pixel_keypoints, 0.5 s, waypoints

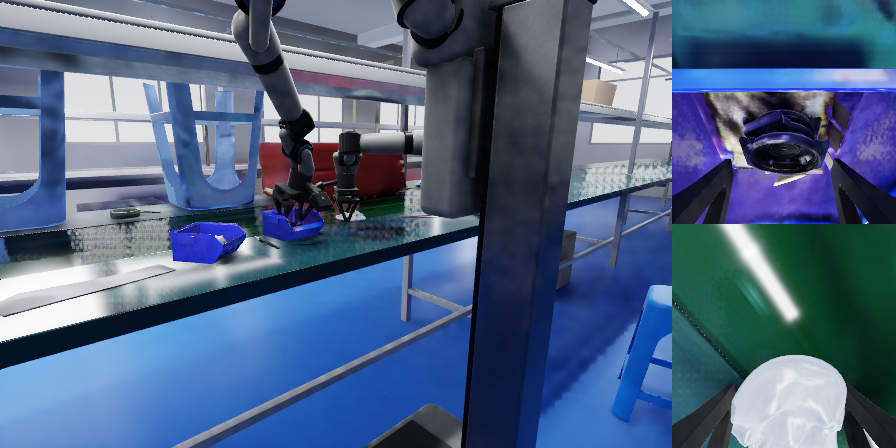R 30 -24 1182, 0 98 21, -11 -21 97, 63. L -114 -15 973, -24 87 43, -71 14 -69, 59. Camera 237, 0 -98 -21

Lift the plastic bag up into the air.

R510432500511493504508485496 L466428500445495503467489497
